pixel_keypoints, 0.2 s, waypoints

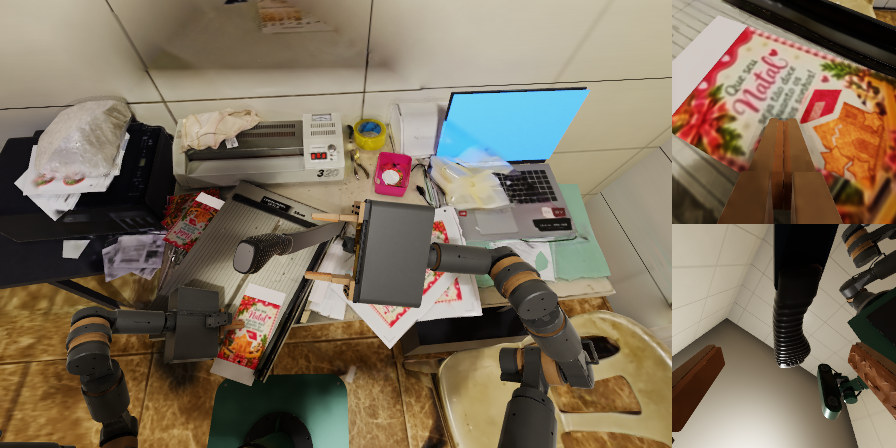R -24 30 415, -98 -10 -18, -12 99 10, 71. L -225 232 715, 67 25 69, 17 86 -48, 0. Camera 793, 0 -49 -87

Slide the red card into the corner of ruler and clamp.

R565548500485485499477589500 L358644502408654503408641503
